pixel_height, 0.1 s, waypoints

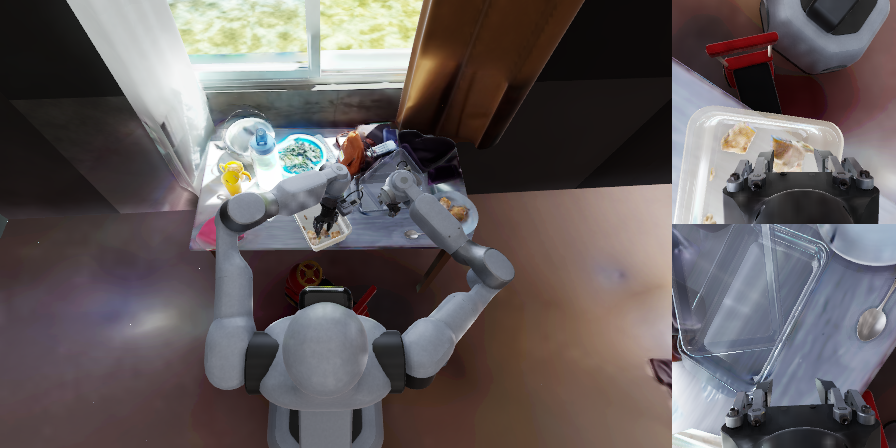R 218 1175 712, 1 96 28, 58 23 -79, 50. L -21 1218 628, -15 98 -16, -78 -22 -58, 46. Camera 1317, 2 88 48, 100 -2 0

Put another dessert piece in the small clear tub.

R385210142500501501501 L318229121499500499496
